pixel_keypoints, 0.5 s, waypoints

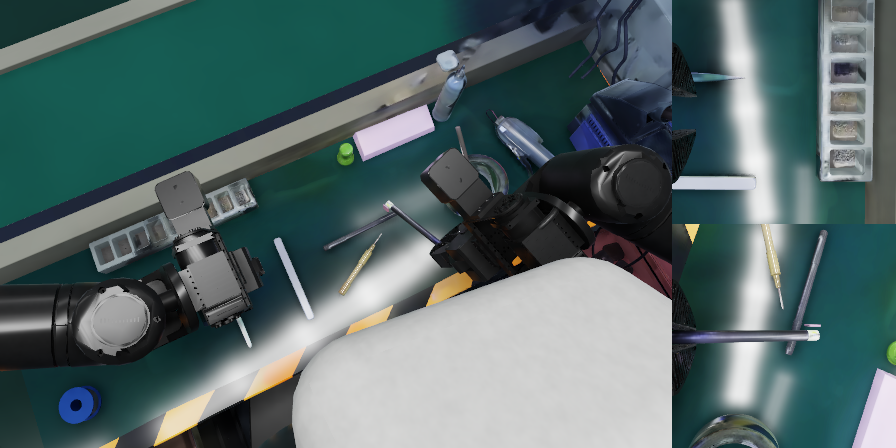R 163 33 756, -18 5 98, 71 -68 17, 9. L -149 79 755, -7 7 99, 91 -41 10, 23. Camera 846, 0 -23 -97

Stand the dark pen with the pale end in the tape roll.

R711448457673494463685483459 L392582500417568500389587500
